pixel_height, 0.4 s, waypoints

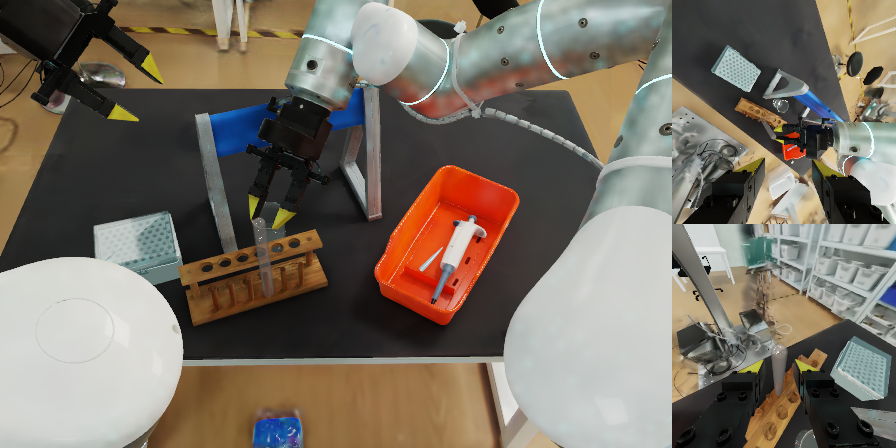R -94 660 546, -37 64 -67, -88 0 48, 35. L -225 429 542, 55 82 14, 51 -47 72, 48. Camera 856, 1 78 63, 100 -2 0

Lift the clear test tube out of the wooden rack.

R261230185500500500499 L140095426500500500501
